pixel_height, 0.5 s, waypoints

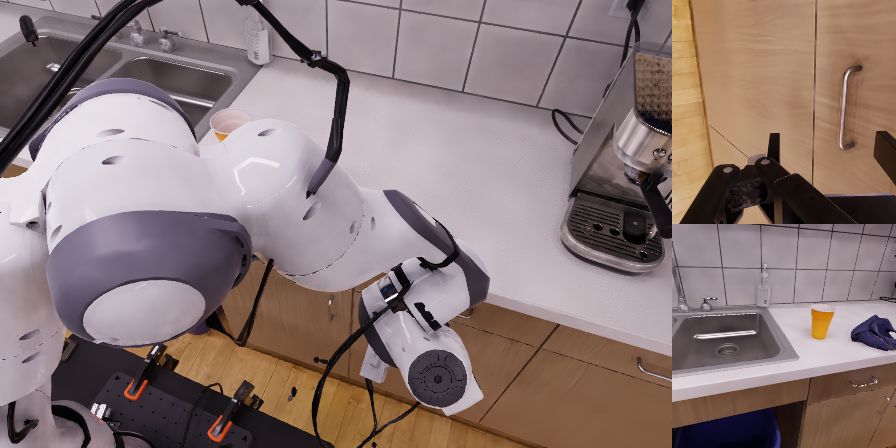R 187 803 384, 20 81 55, 28 -58 76, 70. Camera 942, 0 77 64, 100 0 0

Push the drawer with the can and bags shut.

done
